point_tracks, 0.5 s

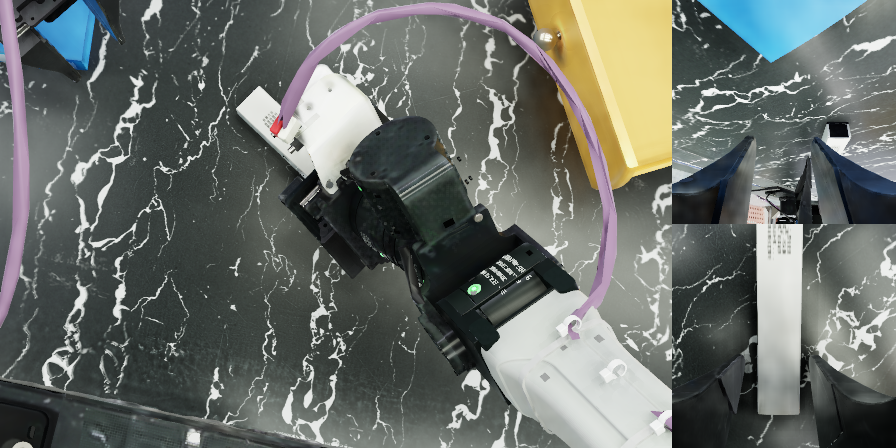R 8 -27 752, -49 -38 78, 69 -72 9, 50. L -199 -144 711, 8 25 96, 71 -69 12, 40. Camera 767, 0 -13 -99
0: (428.2, 249.4, 0.659)
1: (316.9, 221.5, 0.749)
2: (374.7, 162.1, 0.756)
10: (20.8, -39.6, 0.595)
11: (112.4, 16.5, 0.715)
12: (55.3, 67.0, 0.707)

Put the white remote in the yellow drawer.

0: (428.4, 246.8, 0.659)
1: (315.7, 218.3, 0.748)
2: (374.0, 158.5, 0.755)
10: (20.4, -39.6, 0.595)
11: (112.6, 16.0, 0.715)
12: (54.4, 67.6, 0.707)
